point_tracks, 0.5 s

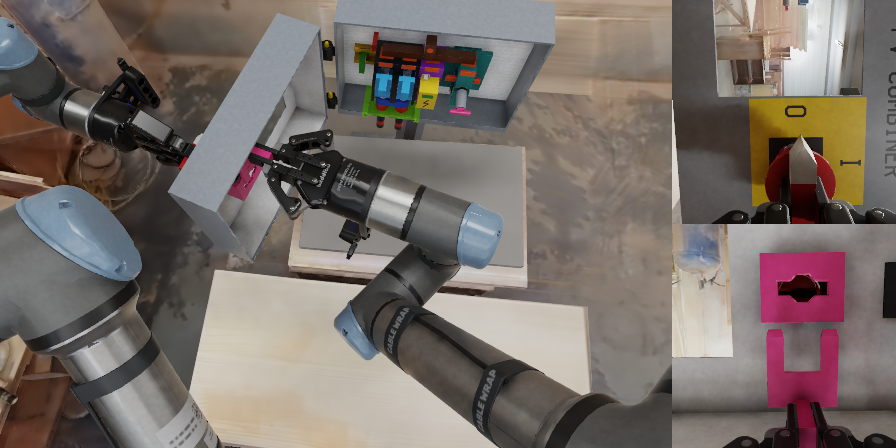R -103 -93 635, -92 -36 18, -40 86 -31, 13. L -221 -108 742, 92 36 -17, -4 -35 -94, 17. Camera 1769, -3 -35 -94
0: (341.5, 185.9, 0.613)
1: (264.9, 145.3, 0.640)
2: (254.0, 165.1, 0.630)
10: (130.4, 130.2, 0.762)
11: (190.9, 149.3, 0.724)
12: (198.5, 160.8, 0.759)

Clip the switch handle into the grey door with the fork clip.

0: (321.0, 179.2, 0.618)
1: (244.0, 142.5, 0.643)
2: (237.1, 154.5, 0.637)
10: (130.5, 130.4, 0.763)
11: (192.7, 152.1, 0.733)
12: (196.7, 158.2, 0.752)
